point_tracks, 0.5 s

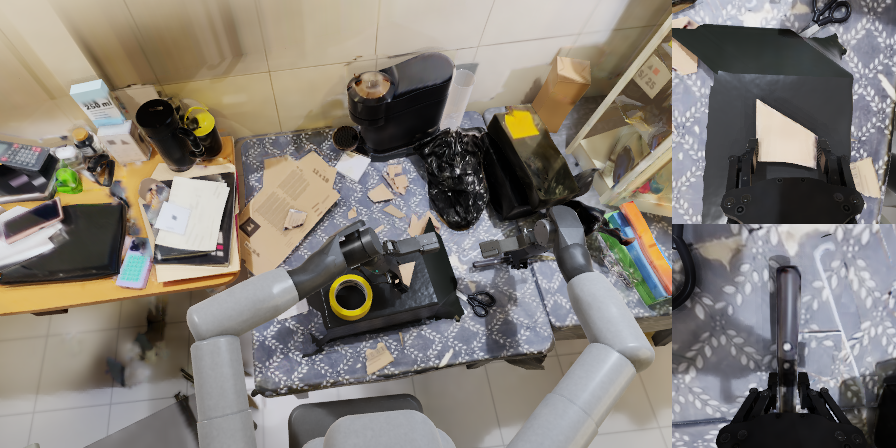R 494 99 1296, -7 32 95, -17 -94 30, 20. L 165 131 1151, 45 32 84, 23 86 -45, 61. Camera 1250, -2 -44 -90
0: (528.6, 247.3, 1.182)
1: (510.9, 265.5, 1.290)
2: (506.9, 251.9, 1.302)
10: (384.1, 264.2, 1.051)
11: (405.7, 290.4, 1.133)
12: (396.2, 261.3, 1.170)

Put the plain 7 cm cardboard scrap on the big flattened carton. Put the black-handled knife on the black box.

0: (520.1, 250.0, 1.142)
1: (502.2, 267.1, 1.251)
2: (498.9, 255.4, 1.261)
10: (360.6, 248.1, 1.048)
11: (385.6, 266.5, 1.140)
12: (369.6, 243.3, 1.169)
